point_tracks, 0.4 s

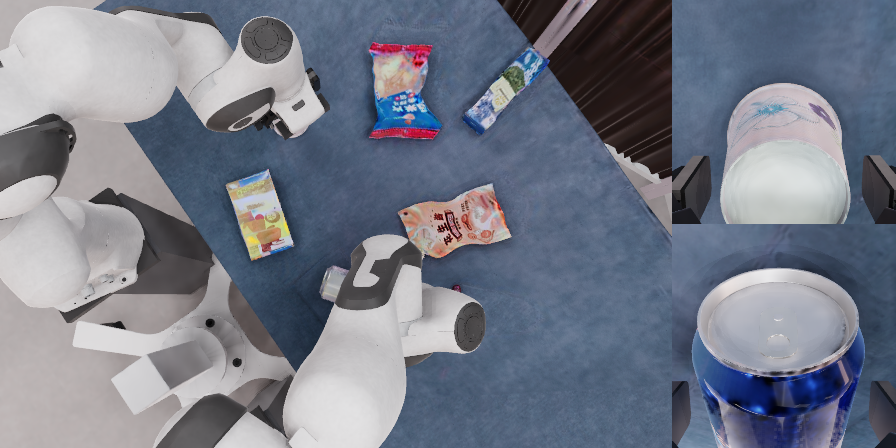R 35 124 1171, -46 -6 88, -32 94 -11, 85. L -90 -210 1181, 1 11 99, -82 57 -6, 72. Camera 1214, -1 -11 -99
0: (390.4, 302.0, 1.065)
1: (364.3, 264.2, 1.177)
2: (346.1, 318.5, 1.166)
10: (281.3, 89.7, 1.062)
11: (266.9, 124.6, 1.178)
12: (307.6, 96.6, 1.183)

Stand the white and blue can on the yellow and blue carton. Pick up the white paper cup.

0: (388.8, 301.5, 1.069)
1: (363.0, 263.7, 1.180)
2: (344.8, 317.8, 1.170)
10: (282.1, 90.6, 1.066)
11: (267.8, 125.3, 1.183)
12: (308.4, 97.3, 1.188)
